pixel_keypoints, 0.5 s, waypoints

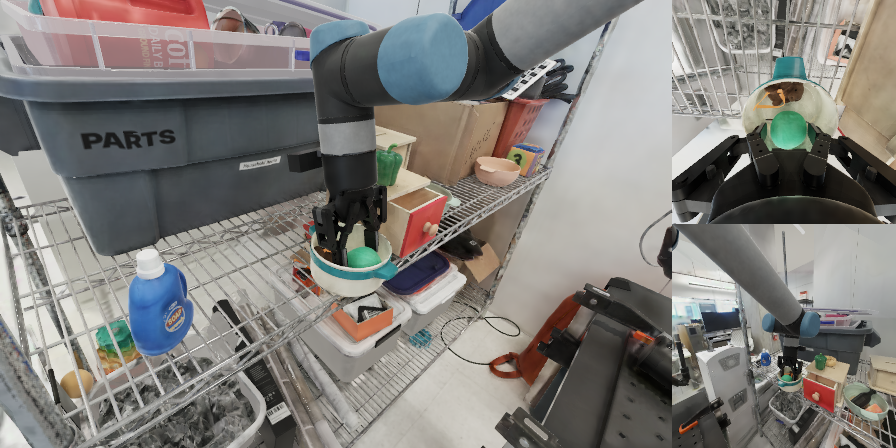R 32 45 501, 10 93 35, 68 -31 66, 63. Camera 345, 9 -85 -51

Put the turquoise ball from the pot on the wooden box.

R515441511505569513537539506
